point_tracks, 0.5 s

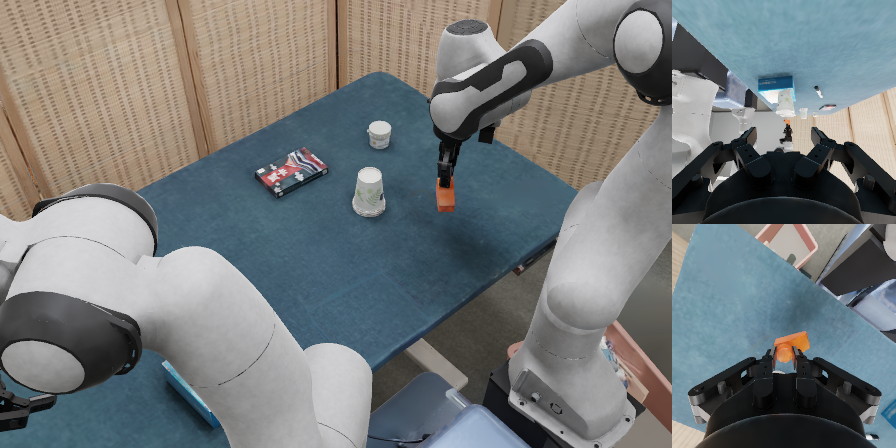R 222 -99 1408, 1 70 71, -30 68 -67, 24. L -429 221 1024, 75 -7 66, -57 -58 58, 85. Camera 1088, -1 -70 -71
0: (453.4, 126.5, 1.322)
1: (449.1, 167.5, 1.423)
2: (444.7, 181.6, 1.393)
10: (-50.9, 395.8, 0.945)
11: (29.5, 351.6, 1.055)
12: (52.9, 402.7, 0.994)

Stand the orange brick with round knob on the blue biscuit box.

0: (434.2, 130.5, 1.271)
1: (428.4, 176.3, 1.364)
2: (429.2, 183.4, 1.350)
